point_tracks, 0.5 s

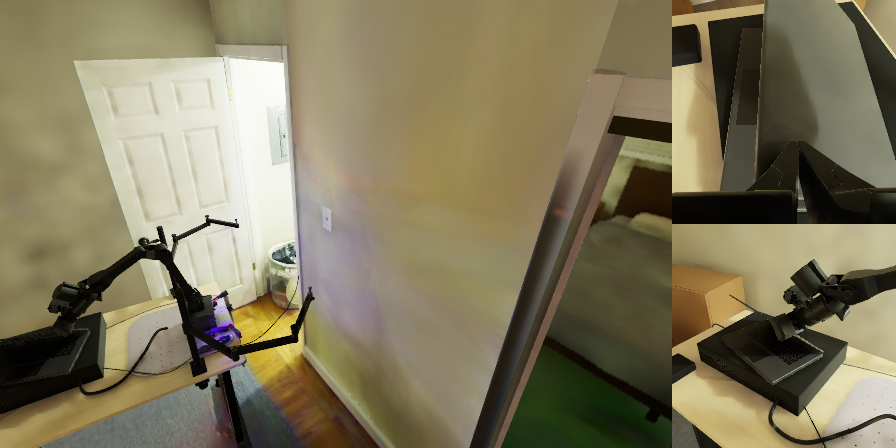R -1093 405 1343, -73 67 13, -26 -45 85, 0. Camera 1167, 0 -88 -47
0: (78.2, 307.3, 1.327)
1: (58.0, 328.5, 1.334)
2: (60.2, 324.9, 1.351)

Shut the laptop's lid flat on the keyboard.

0: (79.2, 315.3, 1.322)
1: (58.0, 336.6, 1.327)
2: (60.2, 332.9, 1.344)
